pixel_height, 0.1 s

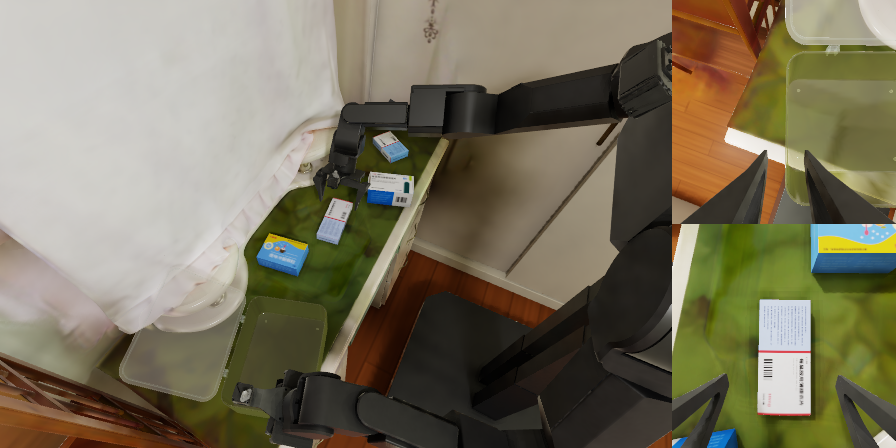R 7 741 613, -15 89 -44, -95 0 33, 95. L -101 686 98, -49 87 6, 14 1 99, 33. Camera 809, 0 81 59, 100 0 0

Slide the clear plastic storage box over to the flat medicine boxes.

R338203068500500500501 L278412122500500500501
